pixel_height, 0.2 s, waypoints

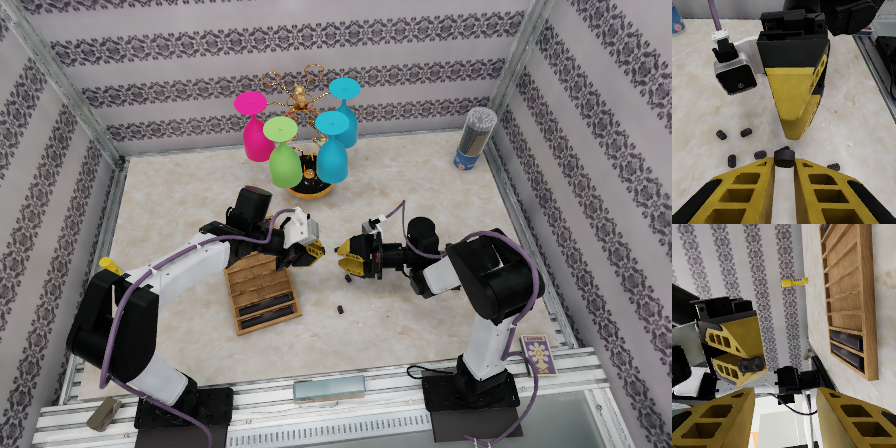R 10 798 407, -100 7 1, 7 99 -13, 38. L -43 773 410, 86 51 6, 8 -2 -100, 10. Camera 933, 0 85 53, 100 0 0

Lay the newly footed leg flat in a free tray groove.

R370263100493532469501 L305245190485482476493
